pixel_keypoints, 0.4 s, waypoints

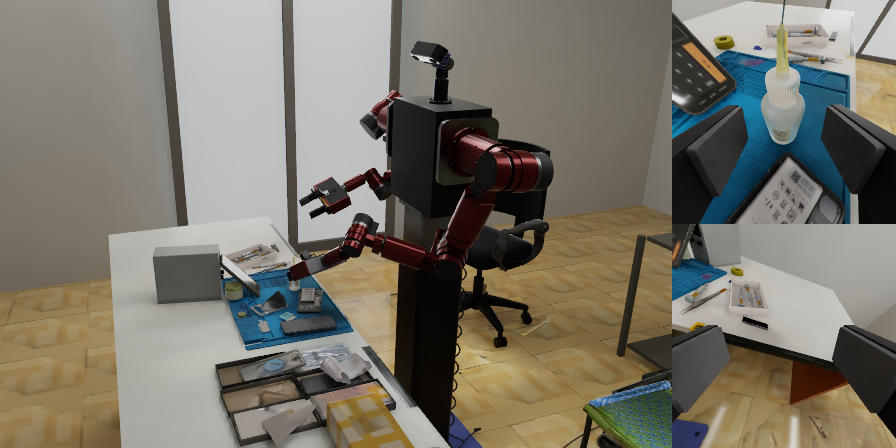R -104 -60 2326, -86 47 -18, -45 -55 71, 78. L -112 151 1914, -57 30 77, 74 -23 63, 55. Camera 862, 0 -94 -34

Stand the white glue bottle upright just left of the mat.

L481561510469571509450581509
